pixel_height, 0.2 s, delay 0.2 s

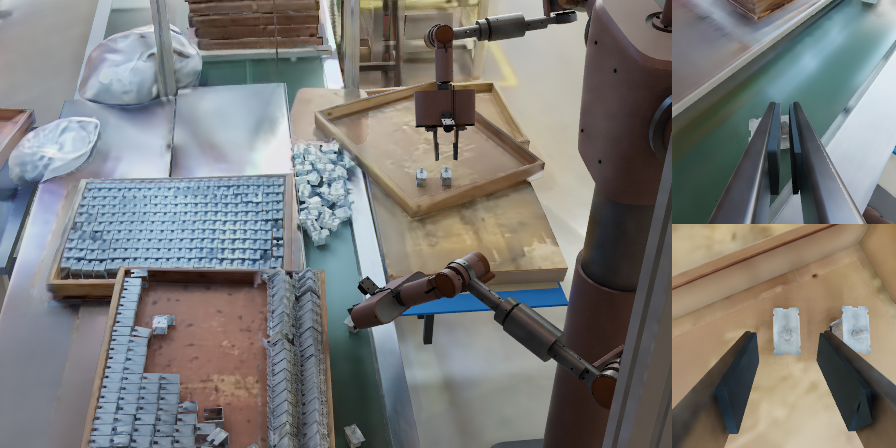R 269 1260 2007, 3 86 -51, -100 1 -5, 38. L 40 1285 1463, -54 67 51, 68 0 73, 5. Camera 1312, 0 59 81, 100 0 0

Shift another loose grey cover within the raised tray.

R443158060498504501518 L356311028500500500525
